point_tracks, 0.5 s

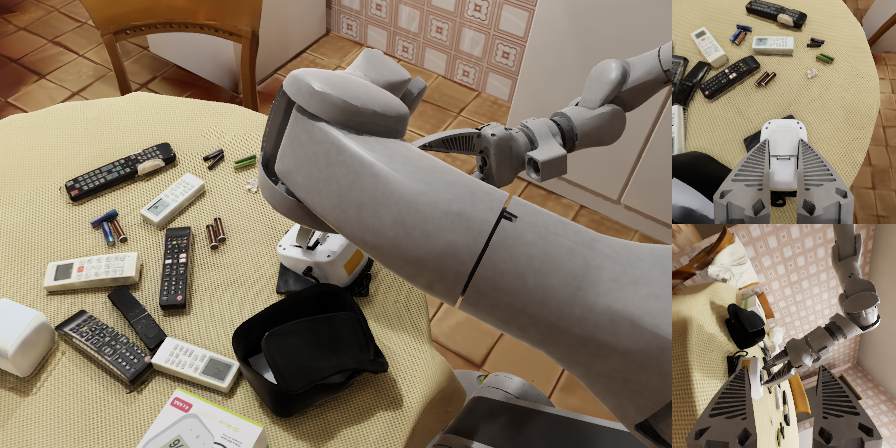R 136 -62 998, -90 33 -28, -17 -86 -47, 119. L -37 8 1054, -28 52 81, 53 -62 58, 51. Camera 865, 0 -66 -75
0: (489.1, 160.2, 1.031)
1: (428.9, 222.7, 1.031)
2: (419.1, 142.2, 0.965)
10: (334.0, 187.6, 0.957)
11: (325.2, 215.7, 1.075)
12: (301.3, 242.8, 1.033)

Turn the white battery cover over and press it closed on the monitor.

0: (489.2, 160.2, 1.031)
1: (429.0, 223.0, 1.031)
2: (419.1, 142.0, 0.965)
10: (335.1, 189.1, 0.957)
11: (325.5, 217.7, 1.074)
12: (303.0, 243.1, 1.035)
